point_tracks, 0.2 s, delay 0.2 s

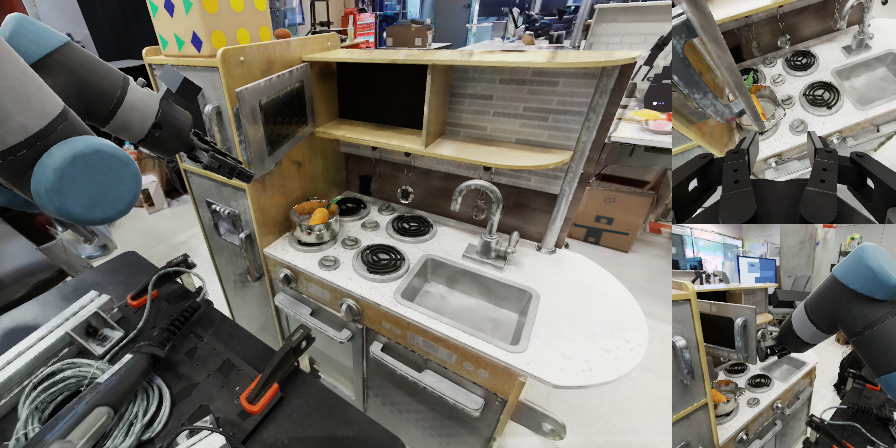R -168 -94 559, 57 31 76, 58 50 -64, 43. Camera 571, -5 -84 -54
0: (170.4, 132.2, 0.468)
1: (230.8, 161.7, 0.579)
2: (245.3, 176.2, 0.539)

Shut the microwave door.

0: (141.2, 107.1, 0.483)
1: (204.9, 138.1, 0.596)
2: (221.4, 145.1, 0.556)
